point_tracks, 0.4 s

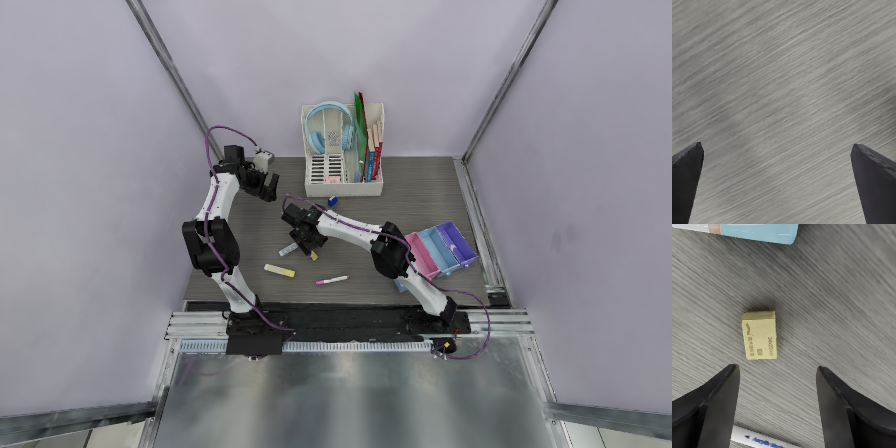R -84 90 1004, -15 29 94, 76 -57 30, 47. L -268 -121 1009, 33 -4 94, 87 41 -29, 88. Camera 966, -3 -50 -86
0: (316.2, 240.3, 0.891)
1: (306.5, 253.3, 0.994)
2: (320.6, 242.5, 1.015)
10: (244.2, 189.4, 0.896)
11: (276.5, 197.4, 0.994)
12: (253.9, 186.7, 1.025)

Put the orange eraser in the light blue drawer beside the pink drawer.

0: (314.8, 242.8, 0.897)
1: (305.2, 255.4, 1.000)
2: (319.1, 244.7, 1.020)
